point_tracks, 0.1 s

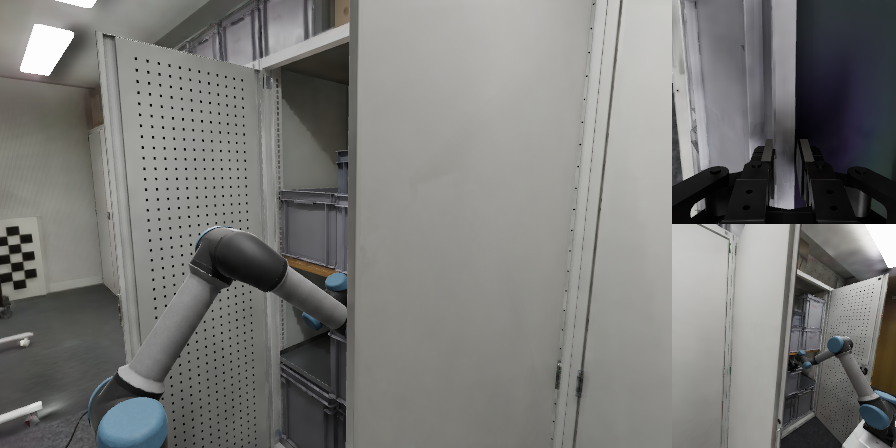R 104 425 1317, 35 81 46, 63 -57 53, 13. Camera 728, 0 -99 -14
0: (353.5, 316.7, 1.261)
1: (361.6, 342.6, 1.308)
2: (366.9, 335.9, 1.326)

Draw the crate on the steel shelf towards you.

0: (349.5, 317.3, 1.245)
1: (359.1, 342.0, 1.296)
2: (362.4, 337.8, 1.307)
